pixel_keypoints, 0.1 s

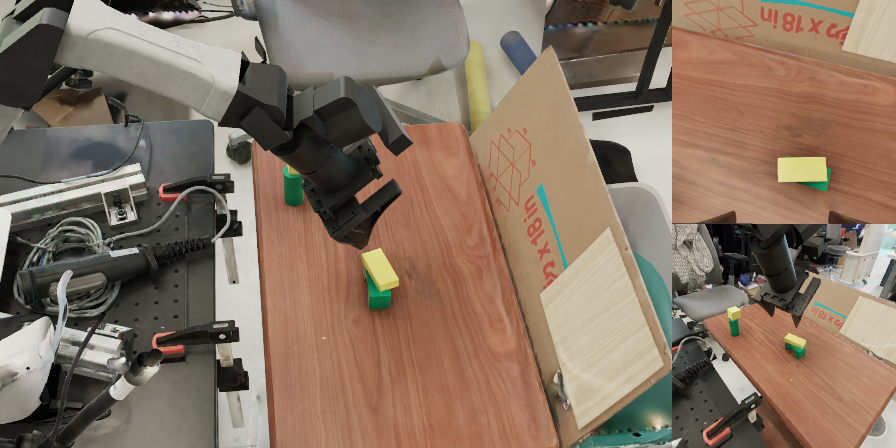R 15 -3 1192, 53 38 76, 37 71 -61, 74. Camera 1009, 0 -67 -74

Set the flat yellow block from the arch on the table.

R467461511504477511532554512
